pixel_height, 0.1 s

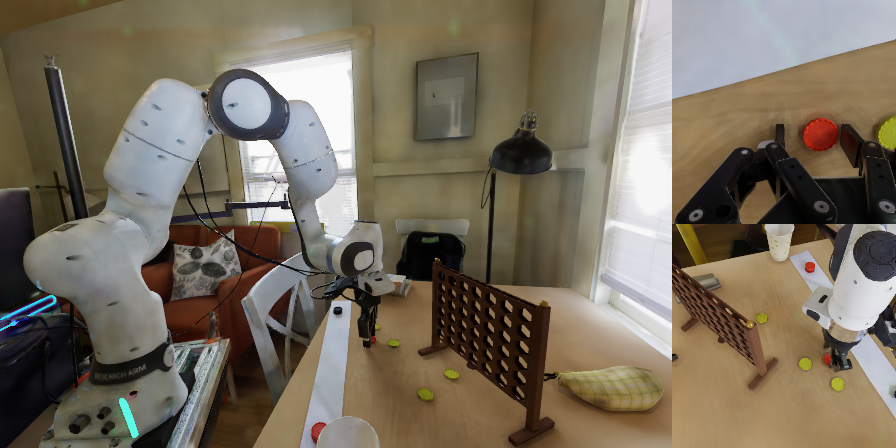R 71 478 713, 0 100 0, 34 0 94, 53. Camera 492, -1 19 98, 100 5 0

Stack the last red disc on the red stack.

R370337013500500500500
